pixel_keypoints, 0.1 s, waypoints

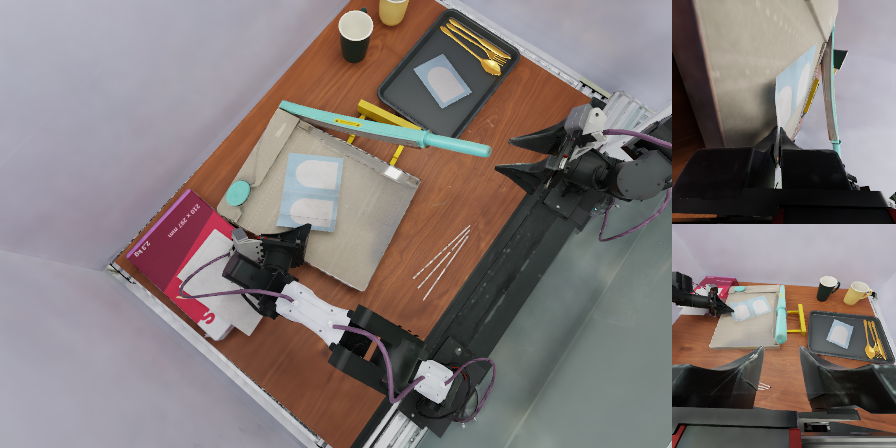R 317 -128 714, -86 -41 30, 48 -85 21, 56. L -77 11 915, 14 -71 69, 5 -69 -72, 1. Camera 954, 0 -22 -97

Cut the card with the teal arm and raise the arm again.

R742432500666419500681372499 L456568494467503497467510492
